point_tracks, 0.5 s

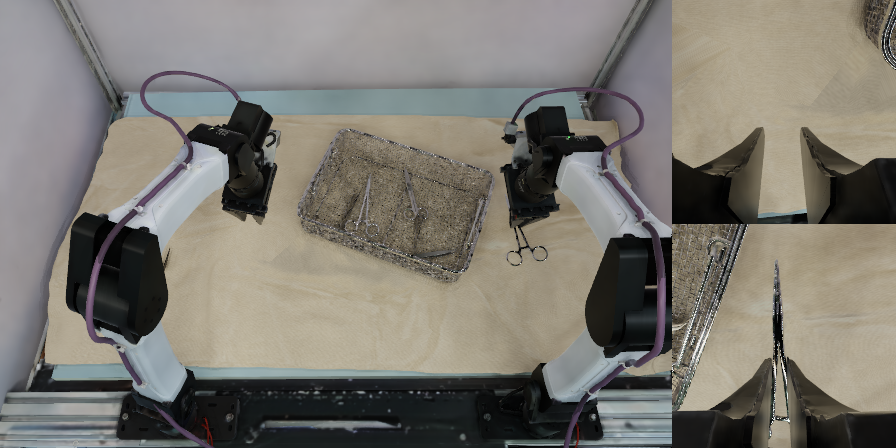R 335 -9 967, 0 21 98, 100 -9 2, 10. L -156 -18 972, 5 22 97, 98 19 -10, 25. Camera 934, -1 -52 -86
0: (541.6, 202.7, 0.850)
1: (508.6, 219.9, 0.967)
2: (524.8, 218.4, 0.967)
10: (237.4, 196.8, 0.855)
11: (264.1, 216.9, 0.970)
12: (241.0, 212.2, 0.974)

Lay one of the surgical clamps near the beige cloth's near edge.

0: (592.9, 228.0, 0.830)
1: (554.9, 241.2, 0.947)
2: (565.8, 240.5, 0.947)
10: (276.6, 179.8, 0.864)
11: (301.3, 201.6, 0.978)
12: (275.8, 195.3, 0.984)
